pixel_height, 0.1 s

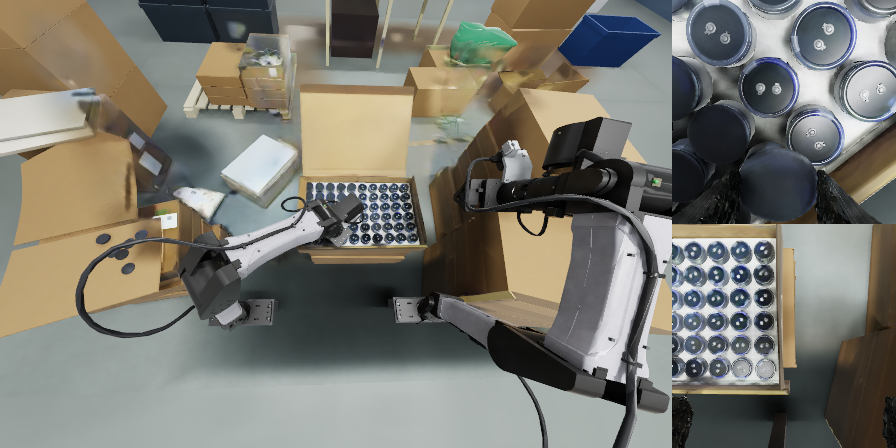R 348 418 221, -4 90 43, 100 4 1, 94. L 8 653 203, 12 98 17, 73 3 -68, 39. Camera 752, 1 94 34, 100 -1 0

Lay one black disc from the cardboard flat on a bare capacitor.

R476197335 L339234099500502495496
